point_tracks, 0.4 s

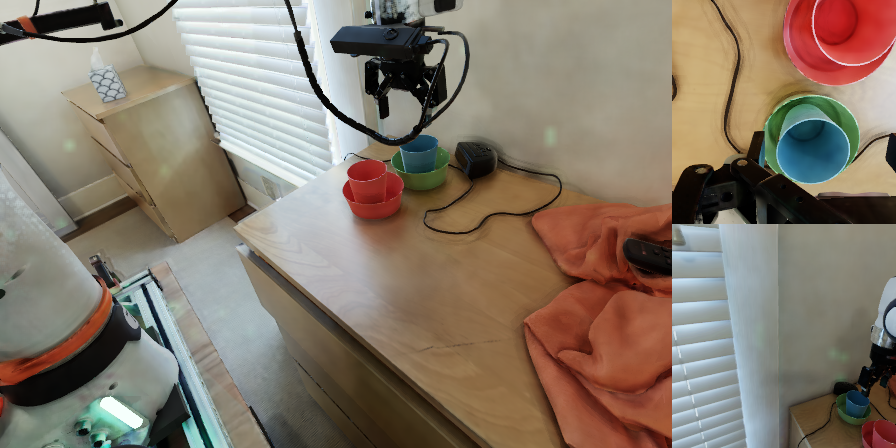R 125 -185 672, 16 77 62, -72 -34 60, 88. Camera 450, -17 -77 -62
0: (401.9, 52.7, 0.598)
1: (430.9, 127.7, 0.640)
2: (381.2, 117.3, 0.705)

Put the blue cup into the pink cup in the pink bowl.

0: (403.1, 51.9, 0.601)
1: (433.0, 126.2, 0.642)
2: (383.6, 116.6, 0.708)
